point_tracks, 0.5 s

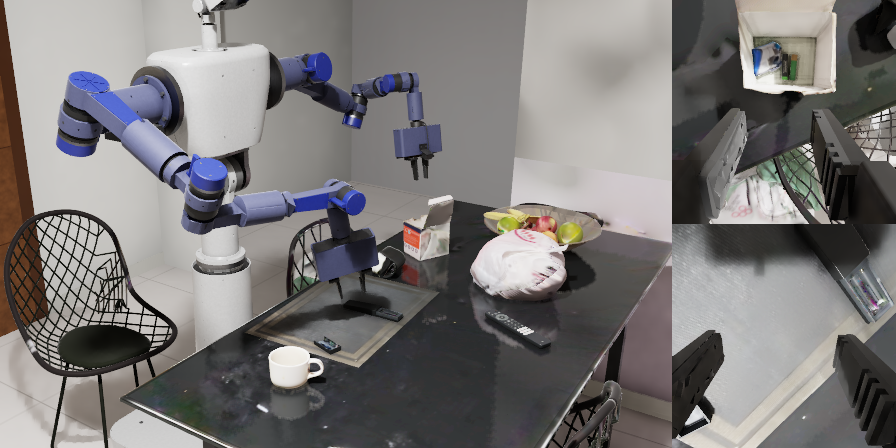R 39 161 1848, 16 83 53, 95 -28 15, 50. L 258 -149 2307, 10 98 17, -86 17 -47, 29. Camera 891, 0 -94 -34
0: (344.4, 249.7, 1.784)
1: (338.2, 293.9, 1.843)
2: (365.5, 285.6, 1.853)
10: (417.5, 135.6, 2.286)
11: (414.2, 176.2, 2.296)
12: (427.2, 173.9, 2.319)

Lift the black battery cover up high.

0: (338.1, 282.8, 1.737)
1: (327.4, 332.6, 1.768)
2: (352.5, 323.5, 1.801)
10: (417.2, 136.5, 2.287)
11: (413.6, 177.0, 2.296)
12: (426.9, 174.7, 2.319)
